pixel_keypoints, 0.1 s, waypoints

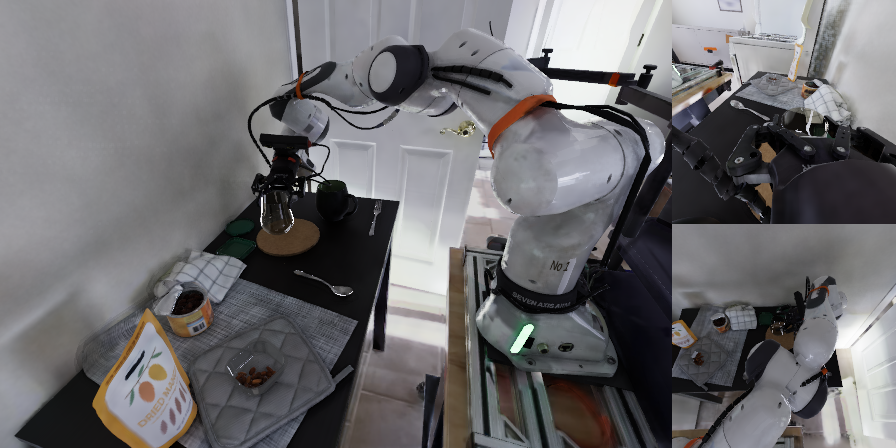R -166 -48 866, -12 81 -57, -99 -7 11, 76. Camera 547, -3 -84 -54

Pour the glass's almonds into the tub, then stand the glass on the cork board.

R448436518448484516427482513
